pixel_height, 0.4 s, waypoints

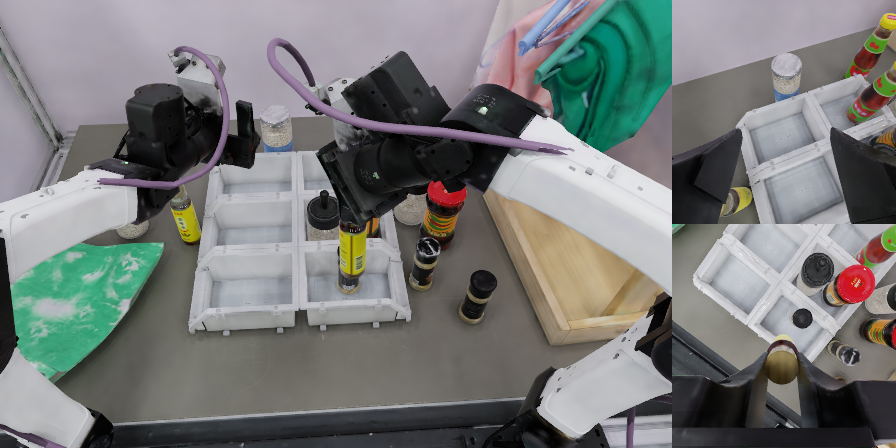R 22 488 444, -45 74 50, 74 0 67, 28. L -170 529 643, 29 24 93, 95 -1 -30, 86. Camera 765, 0 76 65, 100 0 0

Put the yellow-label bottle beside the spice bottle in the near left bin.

R245197269503496503472 L127148221498476501501
